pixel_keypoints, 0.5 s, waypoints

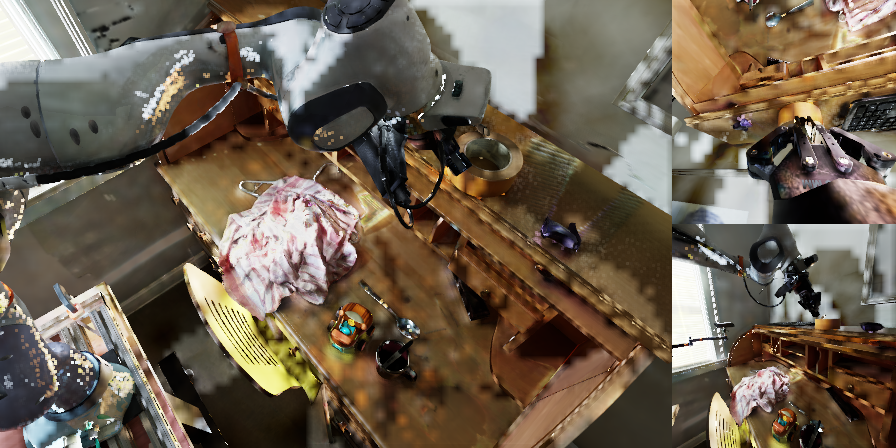R 189 -100 650, 50 30 81, -38 -77 52, 17. Camera 978, 0 -56 -83

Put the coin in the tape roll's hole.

R623320503645389508638377494
